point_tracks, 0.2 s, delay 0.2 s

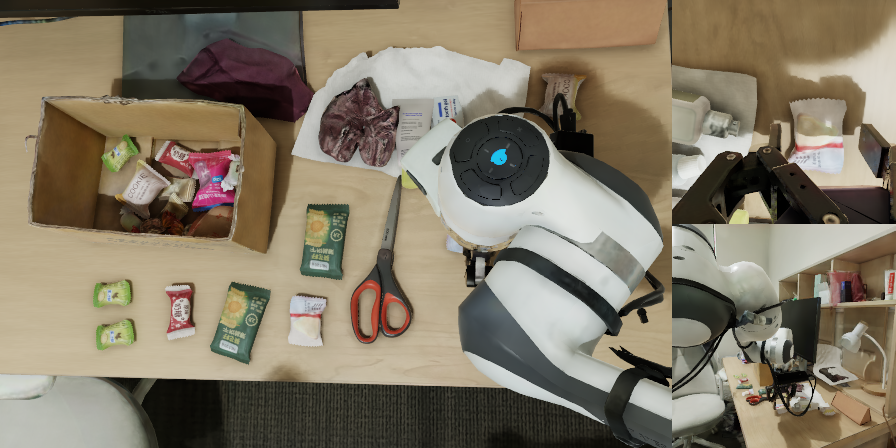R 166 13 841, 15 17 97, -5 99 -17, 61. Camera 868, -15 -17 -97
0: (481.8, 216.3, 0.724)
1: (477.0, 201.2, 0.848)
2: (476.1, 268.9, 0.834)

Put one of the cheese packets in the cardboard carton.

0: (479.3, 218.4, 0.732)
1: (474.8, 203.0, 0.856)
2: (473.9, 270.4, 0.842)
